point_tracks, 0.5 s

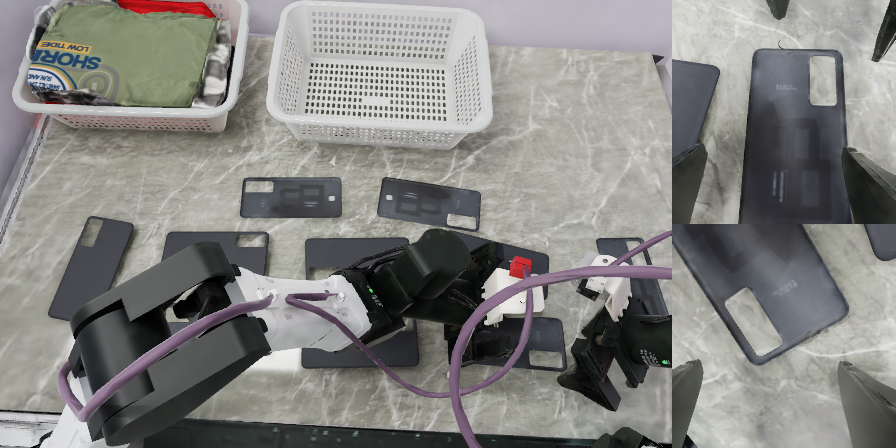R 322 169 658, -56 10 82, 60 -63 49, 85. L 223 128 668, 93 21 31, -6 90 -43, 85. Camera 702, 0 -46 -89
0: (681.2, 363.4, 0.560)
1: (563.8, 383.2, 0.633)
2: (592.6, 322.7, 0.684)
10: (424.0, 305.1, 0.631)
11: (505.5, 358.7, 0.645)
12: (498.6, 282.0, 0.690)

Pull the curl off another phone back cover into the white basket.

0: (682.0, 345.1, 0.564)
1: (562.9, 357.3, 0.642)
2: (594.1, 293.8, 0.682)
10: (422.5, 312.7, 0.639)
11: (500.8, 369.4, 0.653)
12: (496.7, 292.8, 0.699)
